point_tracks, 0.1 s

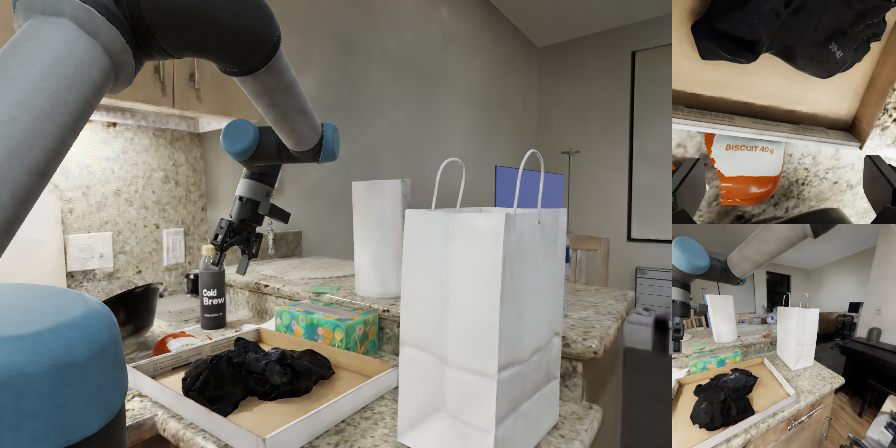R -229 97 923, -29 95 -13, -35 -23 -91, 85. Camera 361, -1 -100 -7
0: (246.9, 216.4, 0.939)
1: (242.5, 272.4, 0.971)
2: (214.3, 265.9, 0.876)

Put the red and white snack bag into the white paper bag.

0: (226.9, 234.3, 0.976)
1: (221.0, 287.5, 1.007)
2: (193.2, 282.0, 0.911)
